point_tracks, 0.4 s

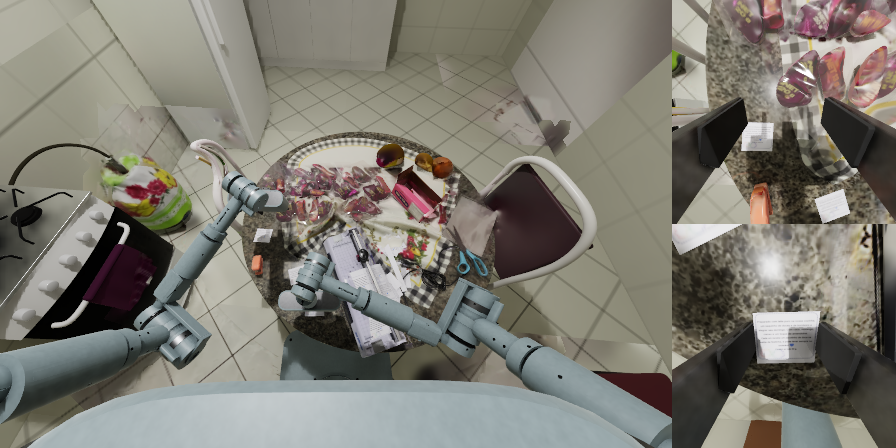R -69 267 744, -1 41 91, 100 1 1, 61. L -227 -48 823, 2 15 99, 100 3 -3, 77. Base. Head 0 60. Camera 792, 0 -50 -87
0: (311.4, 302.3, 0.635)
1: (302.3, 305.8, 0.744)
2: (327.0, 305.9, 0.745)
10: (261.4, 202.5, 0.705)
11: (286.3, 211.1, 0.822)
12: (259.6, 210.4, 0.825)
base: (0.000, 0.000, 0.000)
head: (0.000, 1.048)

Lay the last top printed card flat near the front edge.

0: (310.7, 302.2, 0.635)
1: (299.3, 305.6, 0.744)
2: (328.1, 305.7, 0.745)
10: (261.4, 202.5, 0.705)
11: (286.3, 211.1, 0.822)
12: (259.6, 210.3, 0.825)
head: (0.000, 1.045)
